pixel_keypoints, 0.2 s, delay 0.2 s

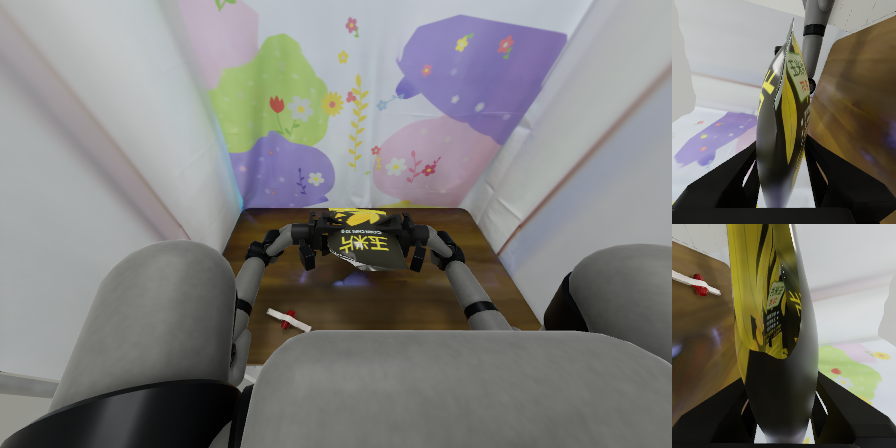R 93 28 540, -100 -1 0, 1 -83 -56, 43. L 25 27 540, 100 0 1, -1 83 55, 46. Base. Camera 638, 1 -69 -72

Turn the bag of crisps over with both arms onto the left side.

R582517501534541523537491479 L463514500509528495510500503 B500500500
